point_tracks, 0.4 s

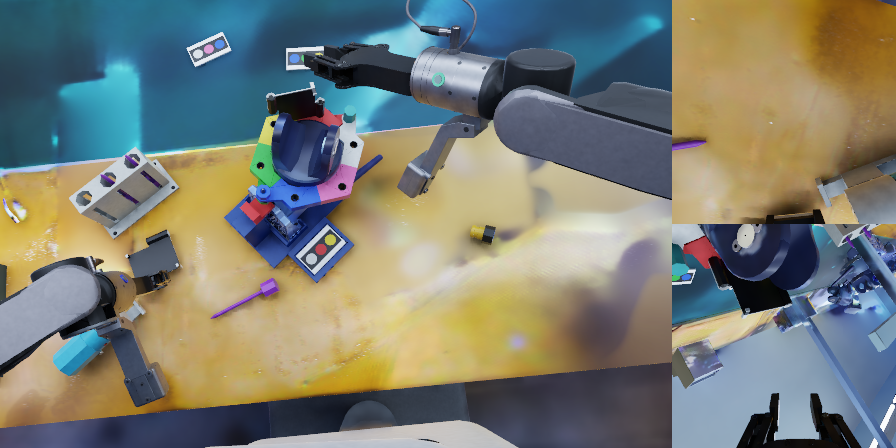R -14 -199 626, -77 -34 54, -64 45 -62, 29. L -303 101 849, -5 6 100, -93 37 -6, 37. Camera 854, -6 -25 -97
0: (409.0, 76.0, 0.561)
1: (337.2, 51.8, 0.641)
2: (310.5, 62.0, 0.611)
10: (121.5, 291.9, 0.729)
11: (131.5, 293.3, 0.847)
12: (165.2, 279.9, 0.850)

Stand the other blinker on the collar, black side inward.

0: (370.5, 53.9, 0.559)
1: (301.8, 31.3, 0.637)
2: (273.9, 40.4, 0.606)
10: (115.2, 272.4, 0.689)
11: (143.8, 265.5, 0.809)
12: (155.6, 260.4, 0.809)
